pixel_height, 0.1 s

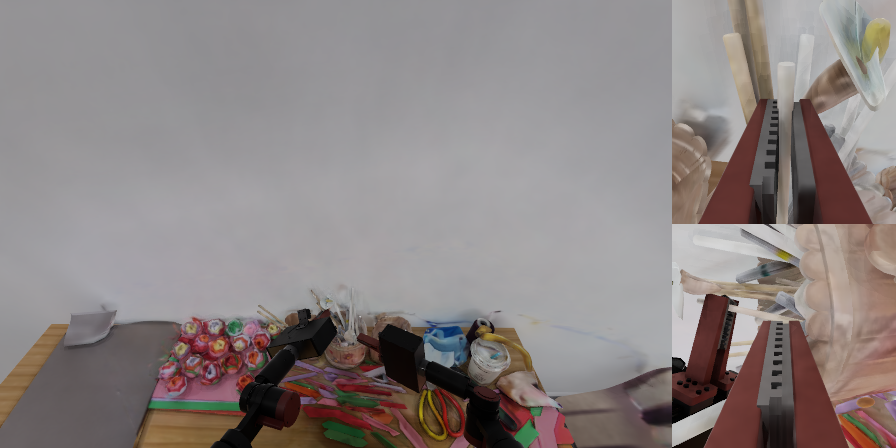R 57 720 463, -76 25 60, 19 97 -15, 0. L -41 697 520, 42 31 85, 81 -56 -19, 4. Base. Camera 829, -1 61 79, 100 1 0

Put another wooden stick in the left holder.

R363340106499501499500 L324314132500500500496 B500500500
